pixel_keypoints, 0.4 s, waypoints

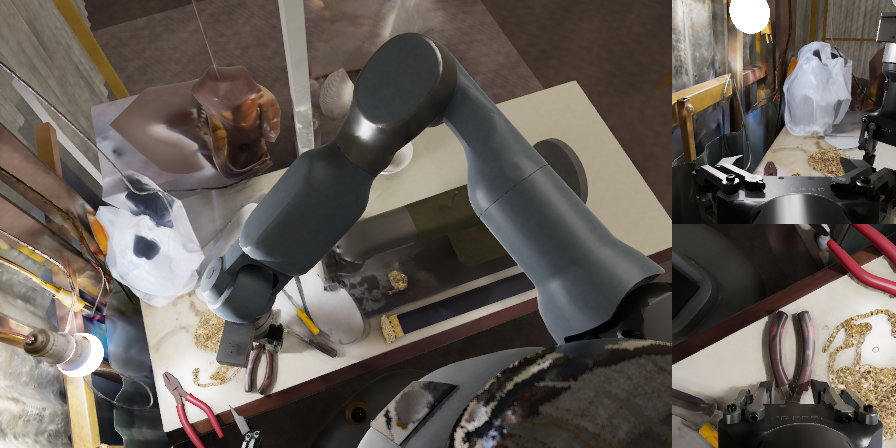R -140 242 905, -2 52 85, -99 -13 6, 39. L -218 325 760, -55 -59 59, 82 -53 23, 103. Camera 939, 0 -40 -92

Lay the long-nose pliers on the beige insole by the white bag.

R417651468431684473420682470
